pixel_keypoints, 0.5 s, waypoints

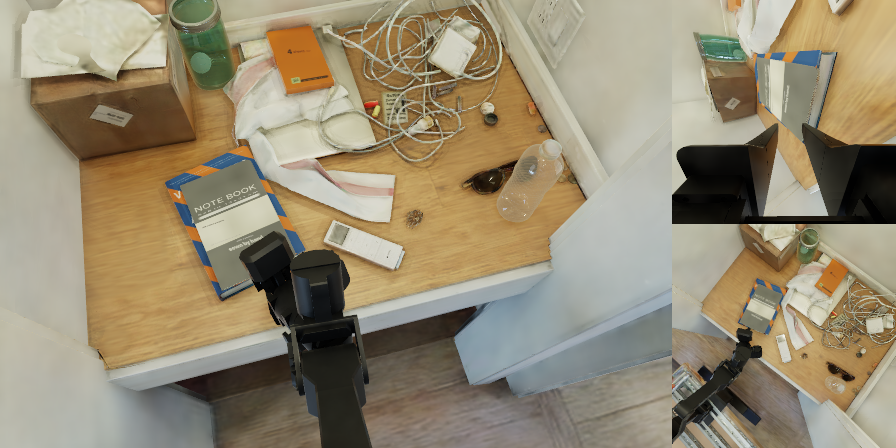R -106 74 723, -53 -34 77, 30 78 55, 27. Camera 775, 0 -42 -91

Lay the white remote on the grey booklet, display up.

R481604450429547466458570471
